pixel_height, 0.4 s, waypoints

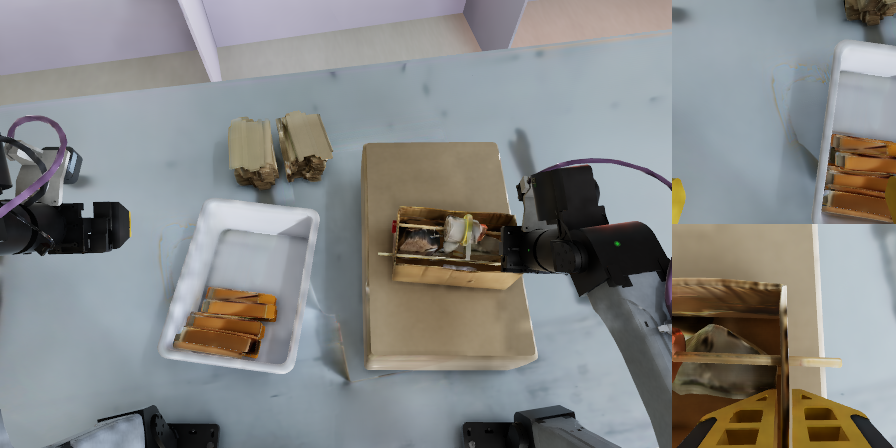R 281 646 278, 2 91 42, 100 0 -5, 3. L -357 541 272, -1 88 48, 100 0 2, 93. Camera 858, -1 89 45, 100 1 0

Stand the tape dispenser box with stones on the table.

R535235262500500499497
